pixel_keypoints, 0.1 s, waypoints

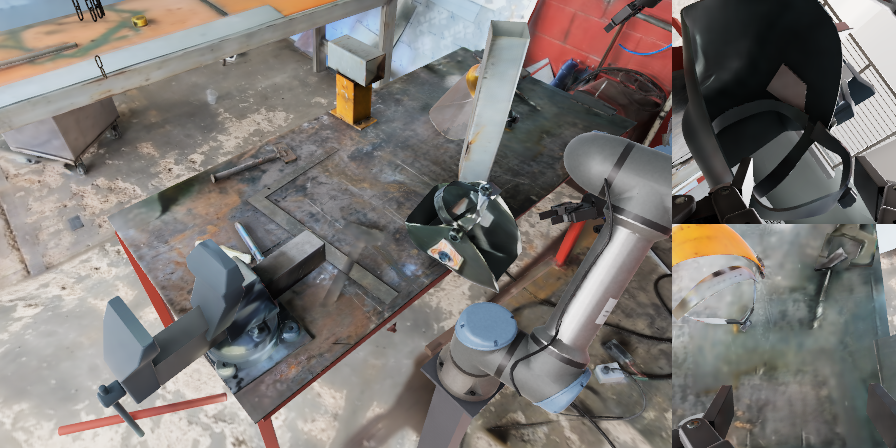R 885 -630 1507, -30 35 89, 77 -46 44, 87. L 572 -15 1278, -96 27 6, -1 17 -99, 70. Camera 1085, -2 -69 -72

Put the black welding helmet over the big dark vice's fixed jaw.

L756496512718507515706504508
